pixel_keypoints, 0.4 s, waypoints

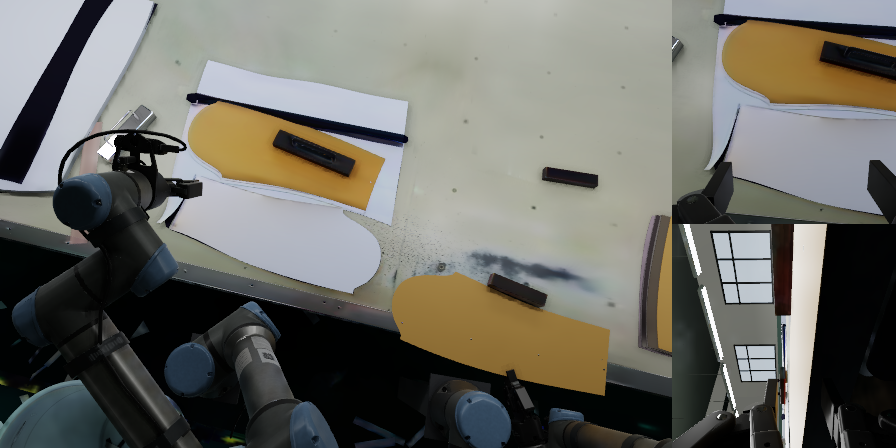R 466 405 1191, -24 -93 28, 0 29 96, 32. L -331 -87 913, 7 -19 98, 99 12 -5, 88. Camera 1261, 0 -29 -96

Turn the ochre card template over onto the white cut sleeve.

R687790501673721514670721489
